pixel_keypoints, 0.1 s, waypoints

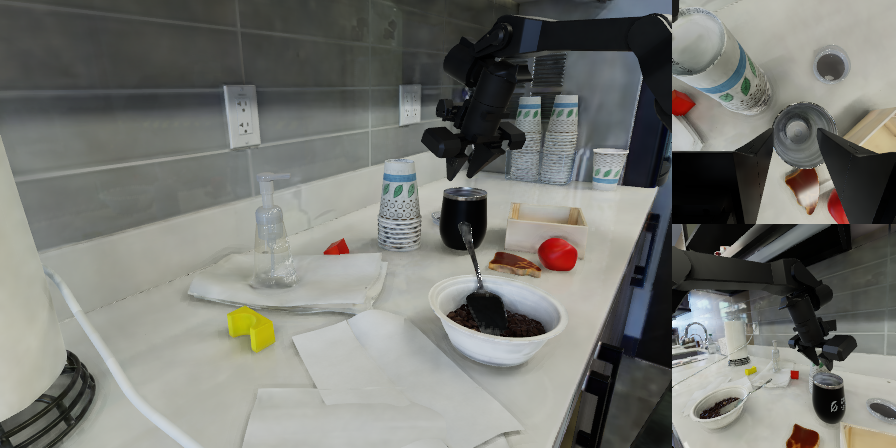R 234 -94 738, -13 75 65, 92 -16 36, 41. Camera 302, -3 -95 -31

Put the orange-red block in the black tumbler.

R615333433572427437600420454
